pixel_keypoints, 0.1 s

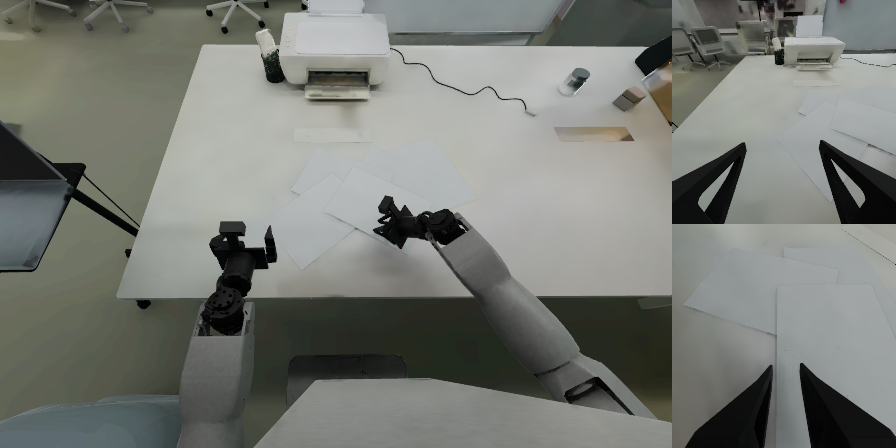R 128 7 813, -62 -1 78, 51 -77 39, 32. L -204 17 652, -3 -67 74, 100 -1 3, 89. Base. Head 0 63. Camera 786, 1 -45 -89

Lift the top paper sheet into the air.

R576505502538516500547493504 L404571500 B500500500
